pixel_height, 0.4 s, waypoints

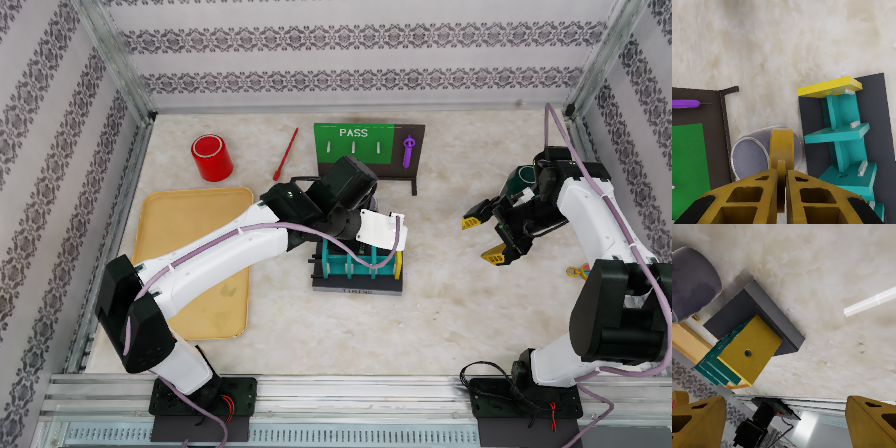R 244 810 443, -61 79 6, 56 48 -67, 61. L 38 750 441, 47 80 37, -20 50 -84, 4. Camera 963, -3 86 51, 100 3 0

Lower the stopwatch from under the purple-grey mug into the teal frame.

R501245133533467477501 L360236188457477506496
